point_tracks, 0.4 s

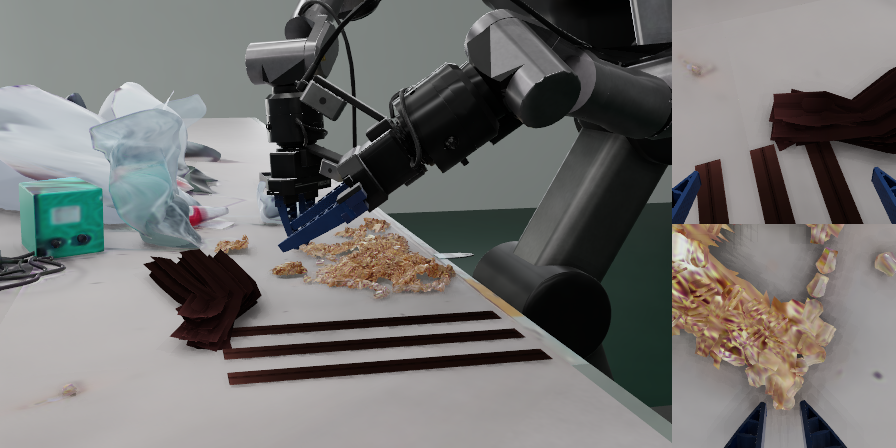R -57 25 1278, 7 98 16, -59 17 -79, 20. L -40 8 838, -81 57 16, 5 -20 98, 101. Camera 311, 0 -98 -21
0: (294.3, 164.2, 1.259)
1: (307.7, 237.3, 1.294)
2: (291.8, 242.0, 1.263)
10: (392.4, 164.4, 0.819)
11: (303.1, 220.2, 0.897)
12: (291.5, 244.3, 0.779)

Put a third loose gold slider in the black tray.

0: (296.9, 167.8, 1.258)
1: (309.9, 241.0, 1.292)
2: (295.0, 245.6, 1.262)
